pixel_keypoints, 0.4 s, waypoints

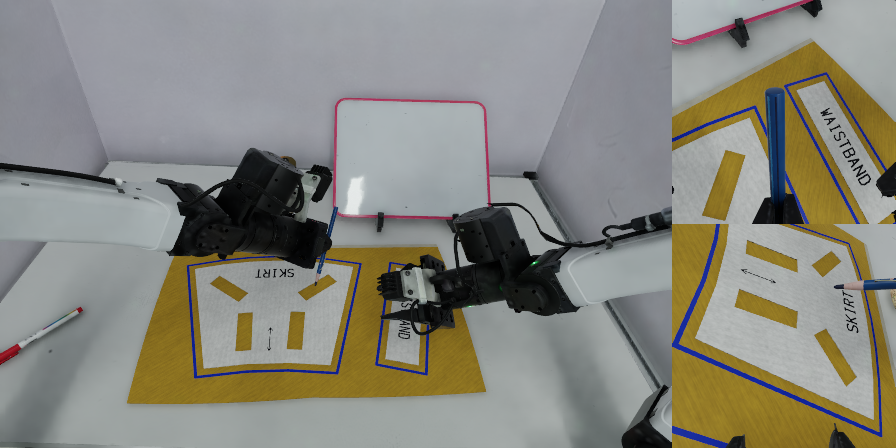R 83 122 668, -82 27 51, -8 -93 37, 40. L -21 31 674, 55 14 83, 79 23 -56, 6. Camera 620, 4 -76 -65

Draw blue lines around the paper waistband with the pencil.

R624564540550616483544562497 L386517496436556508425553499
